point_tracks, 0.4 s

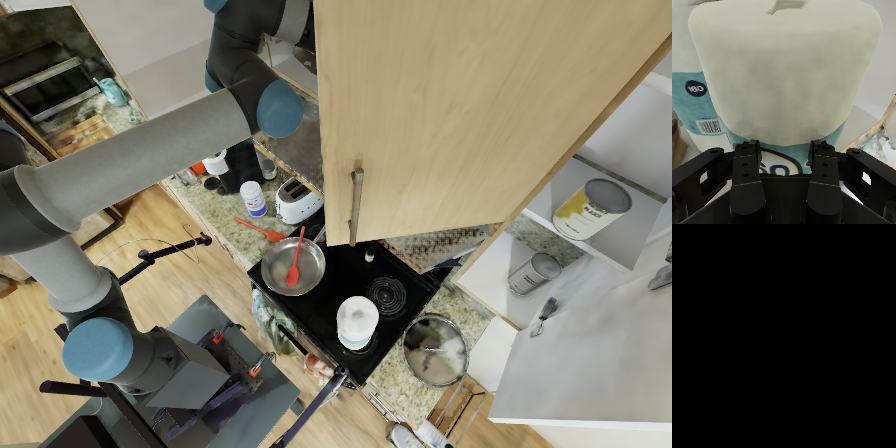R 75 -323 599, 87 11 49, 18 83 -52, 37. Camera 1444, 0 -53 -85
0: (319.3, 30.1, 0.541)
1: (371.3, 48.1, 0.614)
2: (378.7, 64.4, 0.584)

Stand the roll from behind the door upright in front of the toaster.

0: (299.2, 31.8, 0.528)
1: (357.0, 54.5, 0.592)
2: (359.4, 60.6, 0.581)
